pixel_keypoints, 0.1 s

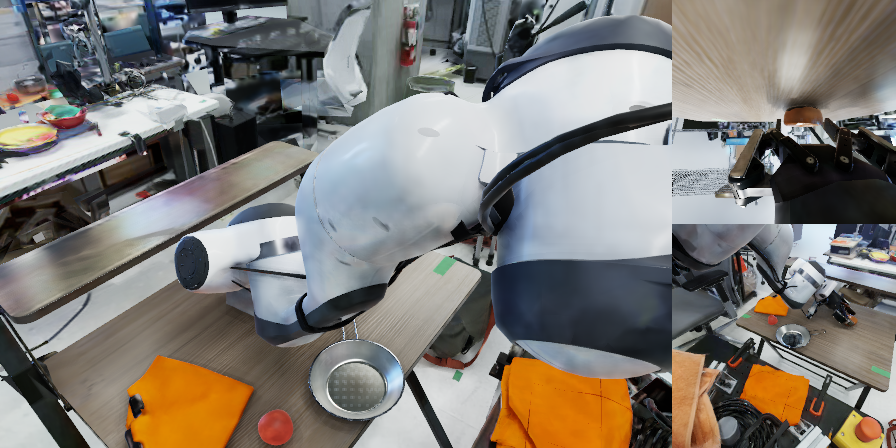R -41 58 869, 41 2 91, -88 -27 40, 76. Camera 562, 0 -83 -56

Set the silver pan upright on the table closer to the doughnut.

R449523455502535465459517461
